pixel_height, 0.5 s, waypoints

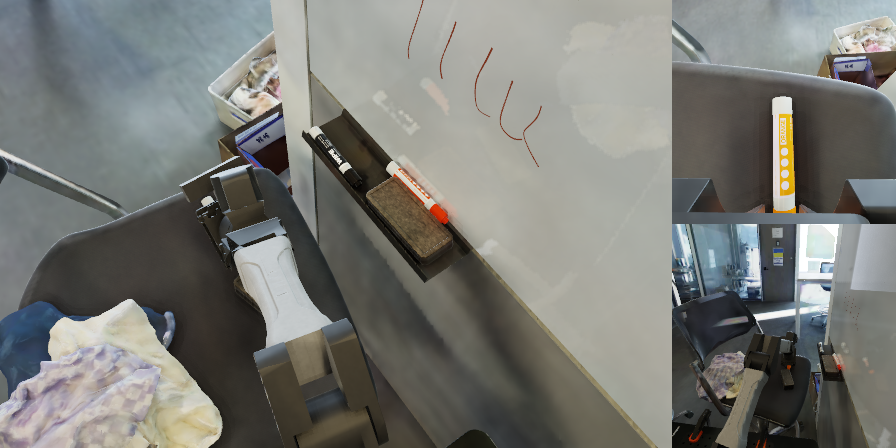R -157 851 441, -39 74 55, 82 1 57, 29. Camera 829, 0 87 49, 100 0 0

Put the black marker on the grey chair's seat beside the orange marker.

R245180148537490498501
